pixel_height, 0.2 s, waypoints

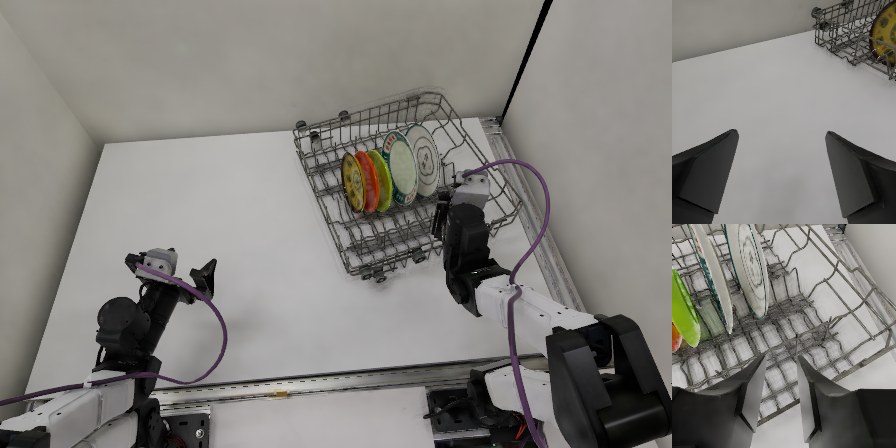R 231 700 502, 16 25 95, 99 -4 -15, 30. L -300 701 392, 23 1 97, 97 7 -23, 85. Camera 846, -2 83 56, 100 2 0

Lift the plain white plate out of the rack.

R447196154493504491499 L191258146
